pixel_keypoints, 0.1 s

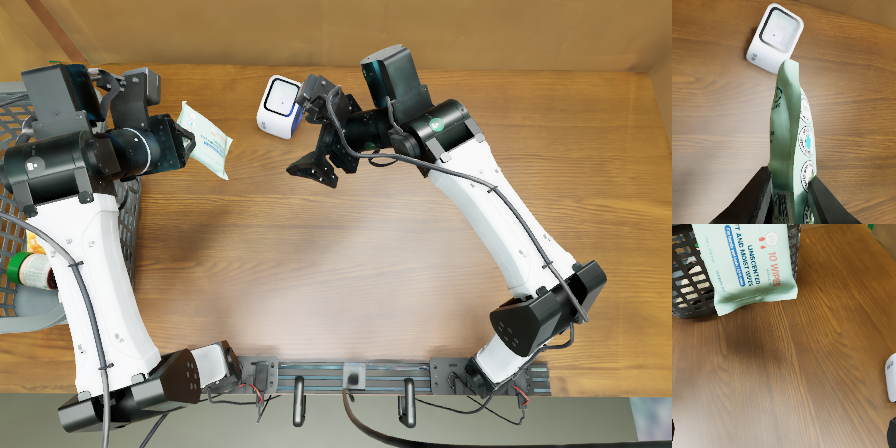R -51 -128 663, -83 3 56, 25 -87 42, 97. L -226 -127 627, 29 -32 90, 93 -11 -34, 17. Camera 914, 1 -33 -94

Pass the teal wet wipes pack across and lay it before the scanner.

R534361500457424500478337499 L324387587399371546386375555
